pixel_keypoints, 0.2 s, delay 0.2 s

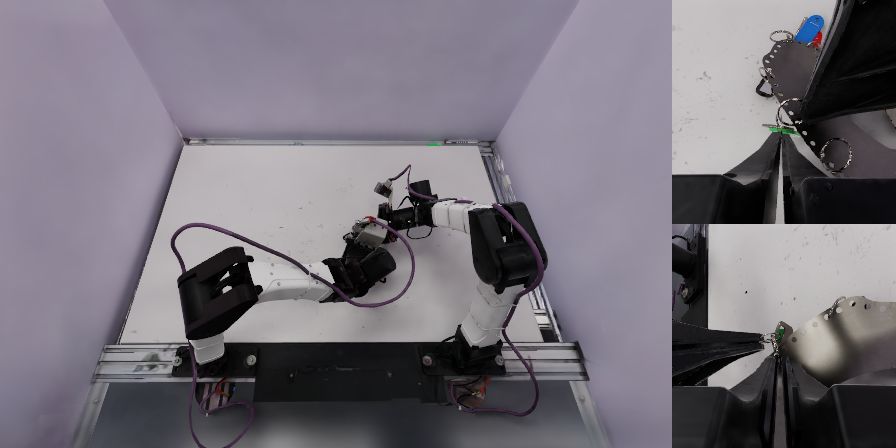R 83 43 871, -96 20 20, 15 -25 96, 2. L 53 64 851, 11 -53 84, 95 29 6, 4. Camera 854, 0 -52 -86

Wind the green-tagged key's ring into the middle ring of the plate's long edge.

R572510500529524504530522495 L514585511521536499516534500
